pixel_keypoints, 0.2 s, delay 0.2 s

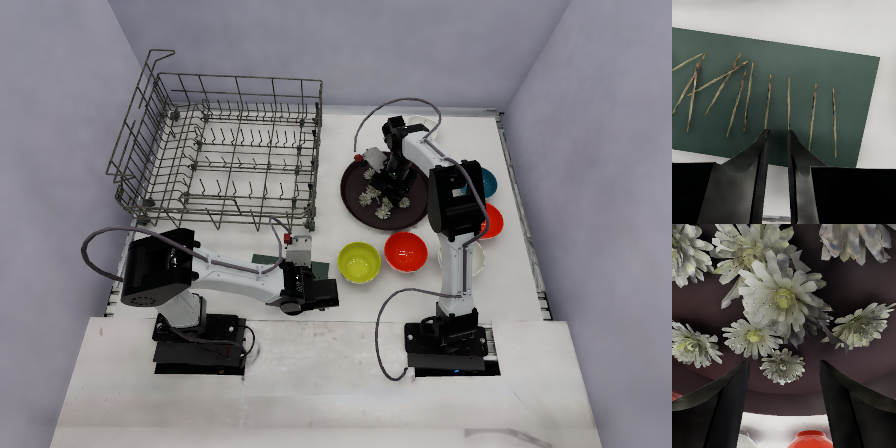R 183 -81 1117, -9 43 90, 54 -74 41, 58. L -101 149 983, -6 -24 97, 100 1 7, 14. Camera 976, 2 -47 -88

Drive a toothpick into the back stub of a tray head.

R573426505556473506568448502 L459618500467587500455587500
